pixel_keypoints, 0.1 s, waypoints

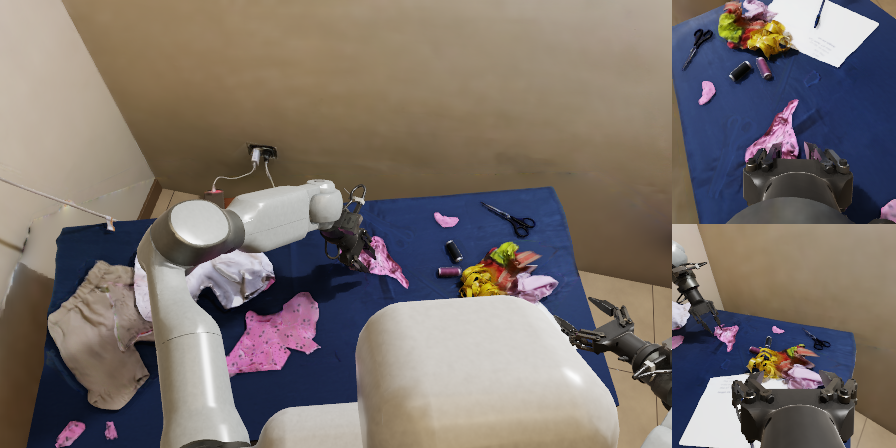R 489 174 1109, -37 -39 84, 90 -38 22, 89. L 85 99 1314, 45 48 75, -39 86 -32, 38. Camera 1264, -1 -44 -90

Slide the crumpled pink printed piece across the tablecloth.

L512529506530575508537548505
